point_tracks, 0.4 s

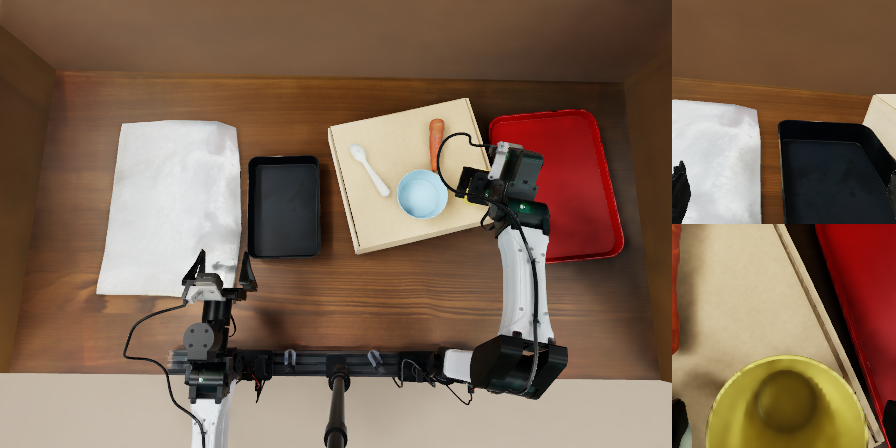R 334 -94 906, 10 -33 94, 98 20 -4, 95. L -241 72 874, 5 -96 26, 99 2 -12, 95. Camera 1056, 0 -18 -98
0: (500.8, 196.1, 0.793)
1: (460.3, 176.8, 0.908)
2: (511.4, 186.7, 0.904)
10: (217.0, 314.3, 0.843)
11: (249.7, 258.0, 0.867)
12: (198.6, 256.6, 0.881)

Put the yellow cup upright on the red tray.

0: (496.1, 197.3, 0.818)
1: (456.7, 179.7, 0.933)
2: (506.3, 189.3, 0.929)
10: (217.0, 314.3, 0.843)
11: (249.6, 258.0, 0.867)
12: (198.5, 256.6, 0.881)
